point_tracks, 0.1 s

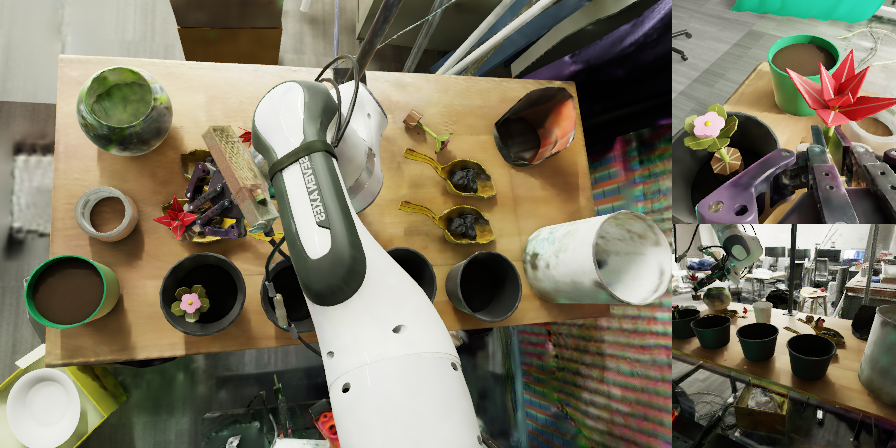R -236 0 642, -83 47 28, -47 -88 6, 8. Camera 842, 21 -16 -97
0: (244.4, 185.6, 0.608)
1: (189.4, 231.4, 0.641)
2: (181.5, 216.0, 0.643)

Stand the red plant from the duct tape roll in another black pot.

0: (273.7, 193.0, 0.606)
1: (219.3, 239.7, 0.642)
2: (212.5, 228.9, 0.642)
